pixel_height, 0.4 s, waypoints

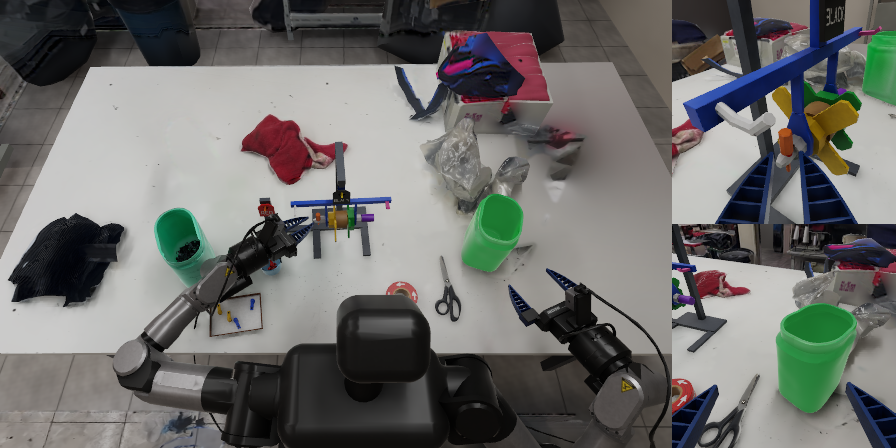R 457 912 374, -36 28 89, 93 -2 38, 102. L -91 982 582, 78 14 61, 62 1 -79, 20. Camera 1157, -1 86 51, 100 1 0

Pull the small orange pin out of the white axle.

L316219167500500500505
